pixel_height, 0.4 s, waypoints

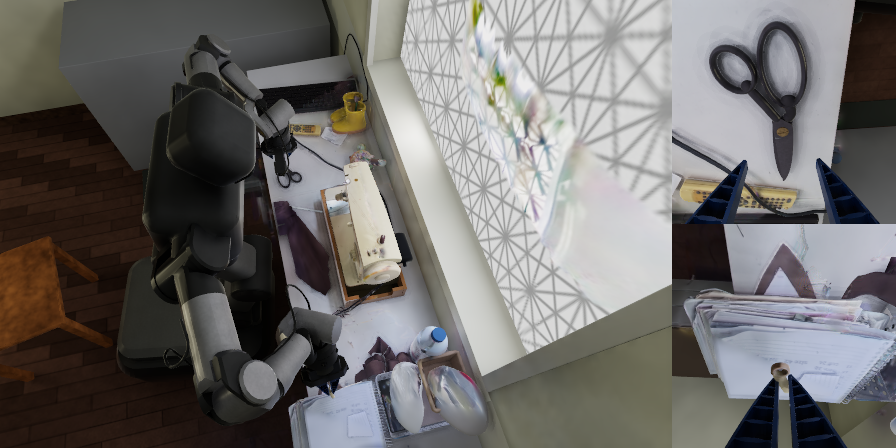R -19 1252 134, 12 90 -42, 94 2 33, 8. L -209 1295 959, -4 98 21, -98 0 -17, 57. Camera 1381, 0 89 46, 100 0 0

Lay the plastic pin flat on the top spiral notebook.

R332417087496520496492 L280155084501501500499
